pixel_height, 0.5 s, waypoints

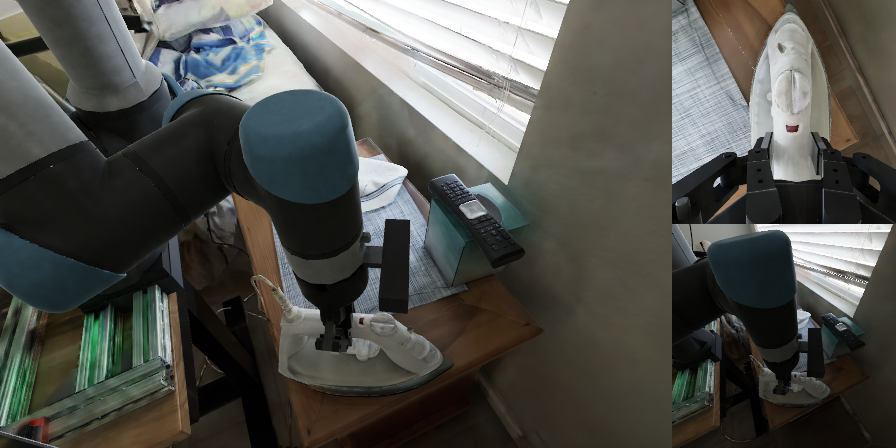R -41 408 194, 0 100 0, -16 0 -99, 32. Camera 559, -10 74 67, 99 13 0

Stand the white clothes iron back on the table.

R349345138500499500468
